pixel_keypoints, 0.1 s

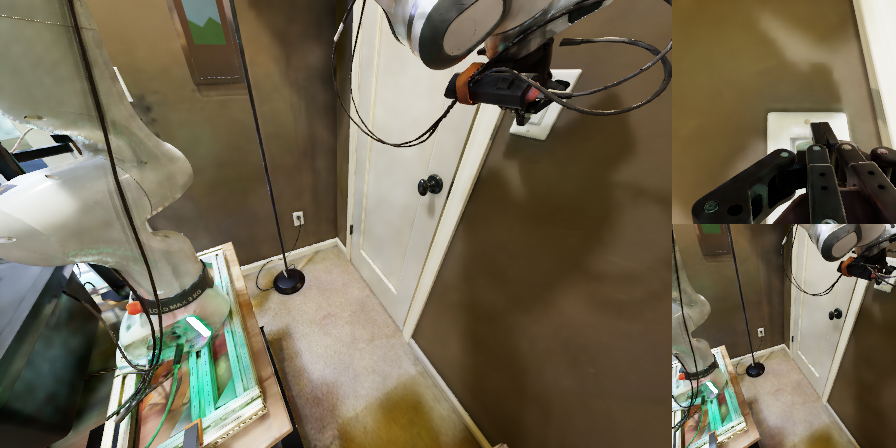R 387 -218 440, 63 39 68, -45 -52 72, 0. Camera 1222, -1 -81 -59

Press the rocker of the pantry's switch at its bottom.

R690266492698343489688341489
